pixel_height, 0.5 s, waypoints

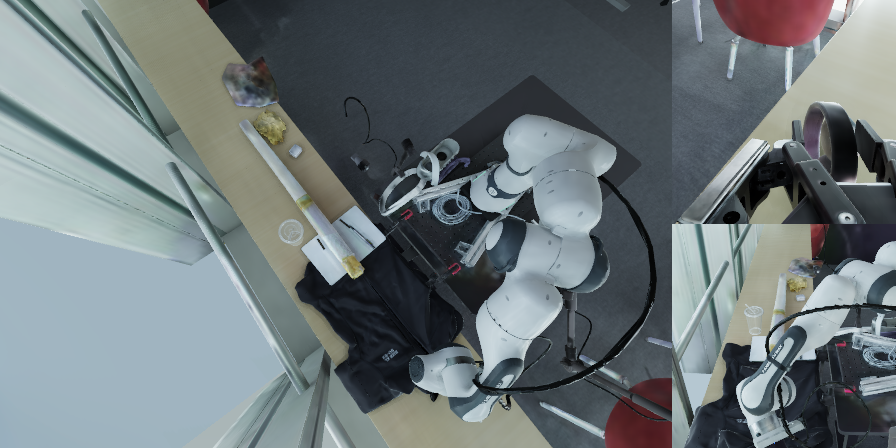R 507 1027 -298, 81 49 -33, -38 1 -92, 44. Camera 1102, 0 96 28, 100 0 0

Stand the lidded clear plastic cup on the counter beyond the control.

R464374115498474504543
